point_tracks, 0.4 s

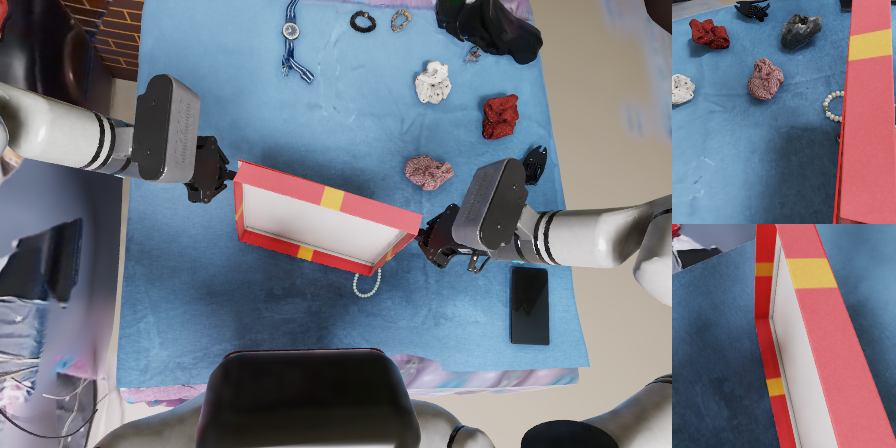R 122 16 626, -52 1 85, 43 -86 28, 0. L -150 -68 606, 45 7 89, -9 100 -3, 0. Camera 861, 12 -21 -97
0: (487.6, 236.5, 0.524)
1: (417.2, 241.2, 0.624)
2: (422.3, 229.3, 0.629)
10: (161.3, 158.5, 0.499)
11: (229.3, 182.9, 0.606)
12: (230.7, 168.9, 0.606)

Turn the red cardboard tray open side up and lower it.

0: (450.9, 235.4, 0.515)
1: (383.4, 243.5, 0.612)
2: (387.5, 230.7, 0.617)
10: (116.5, 188.2, 0.482)
11: (193.5, 208.9, 0.589)
12: (193.8, 194.5, 0.591)
